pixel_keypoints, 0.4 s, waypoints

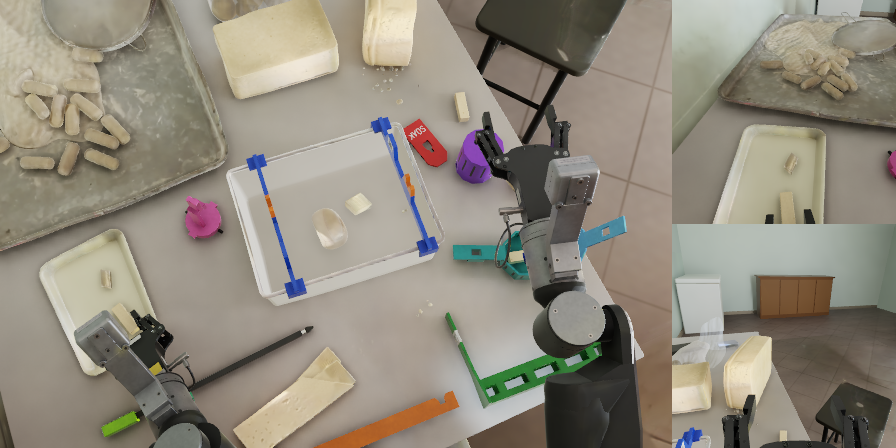R 225 -127 819, -11 -92 37, 99 -11 3, 70. L -288 143 920, -52 -43 74, 78 -59 20, 28. Camera 968, 0 -33 -94

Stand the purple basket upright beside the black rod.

R687496554634388575701381574 L327735519311645517285675518
